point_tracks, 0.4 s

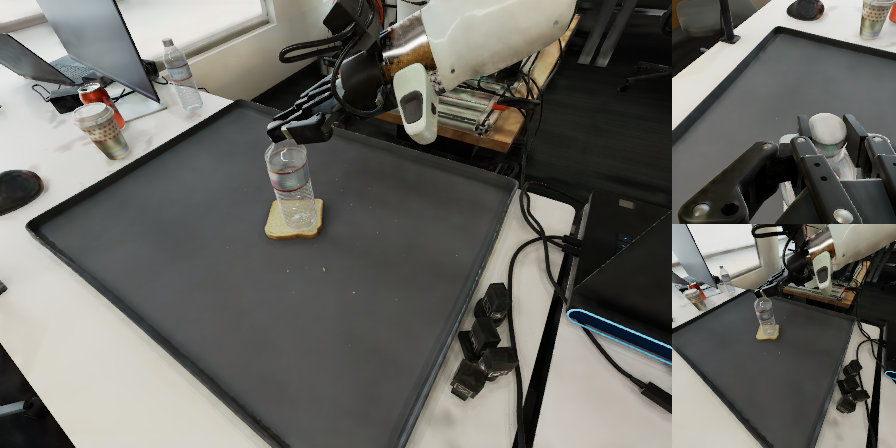R -78 -135 454, -86 24 44, 15 -73 67, 30. Camera 463, -6 -68 -73
0: (356.9, 91.3, 0.400)
1: (275.5, 137.2, 0.437)
2: (284.8, 118.3, 0.470)

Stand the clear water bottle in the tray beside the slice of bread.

0: (424.3, 99.8, 0.376)
1: (333.4, 141.5, 0.421)
2: (335.3, 132.9, 0.434)
